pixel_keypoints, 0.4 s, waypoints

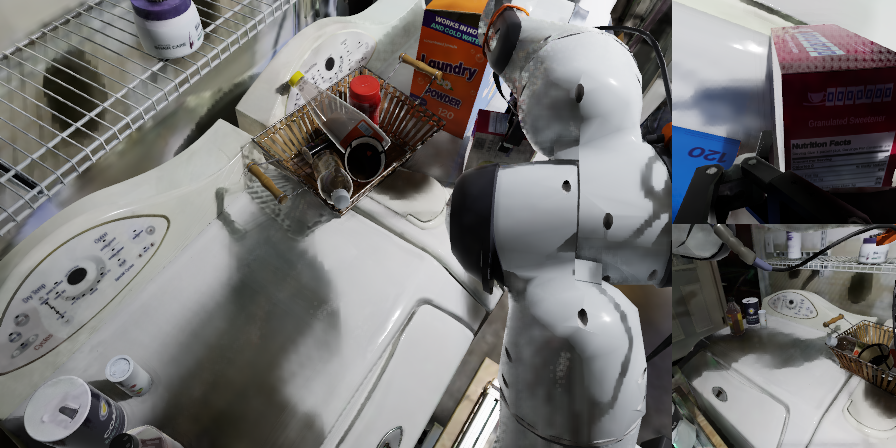R 339 -177 942, -13 56 82, -28 78 -57, 83. Camera 790, 1 -57 -82

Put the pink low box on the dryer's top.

R692304506668349504664398509
